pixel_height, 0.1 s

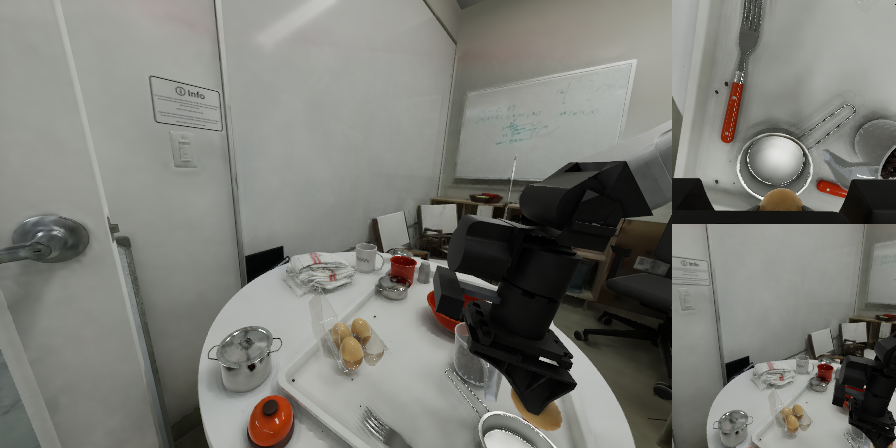R 258 281 231, -13 99 3, 35 2 94, 35. Camera 400, 1 25 97, 100 -2 0

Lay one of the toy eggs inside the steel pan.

R533397118501501497496
